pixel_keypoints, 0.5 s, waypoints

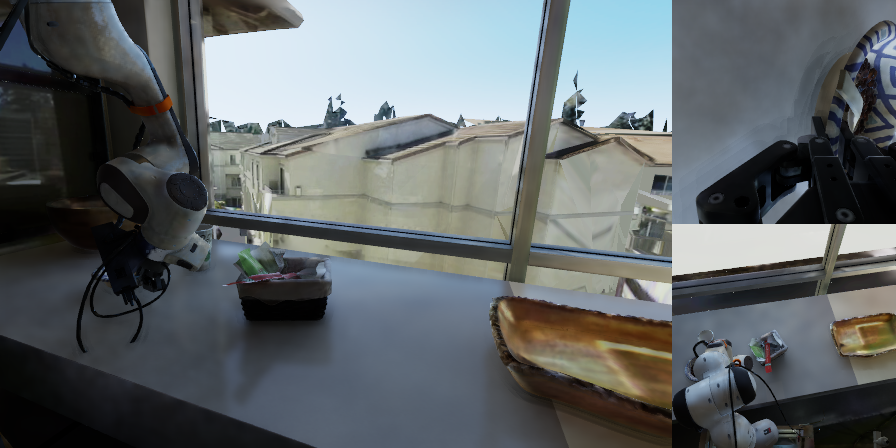R -446 126 757, -59 53 61, -49 -83 26, 11. Camera 333, 2 -97 -22

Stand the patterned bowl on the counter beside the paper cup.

R319547496309596495304574497
